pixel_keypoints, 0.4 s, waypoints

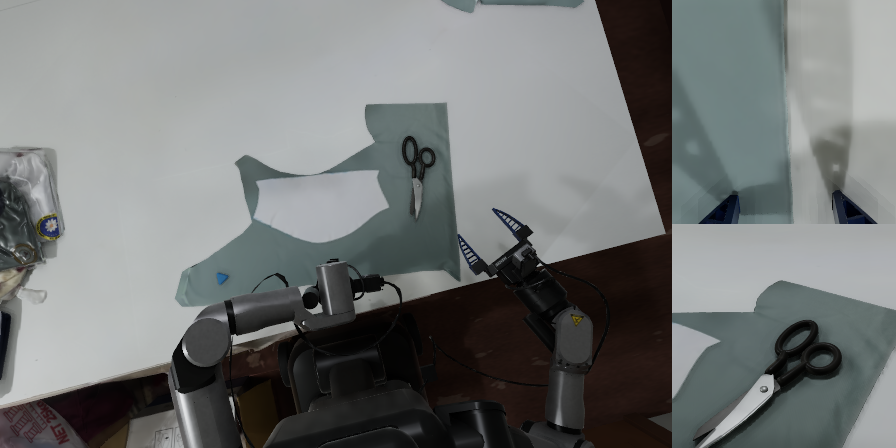R 346 6 958, -58 -76 29, 80 -59 5, 102. L -2 156 1077, 0 6 100, 12 99 -6, 40. Camera 1098, 0 -6 -100

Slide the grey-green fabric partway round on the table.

L499591501500599501498571500
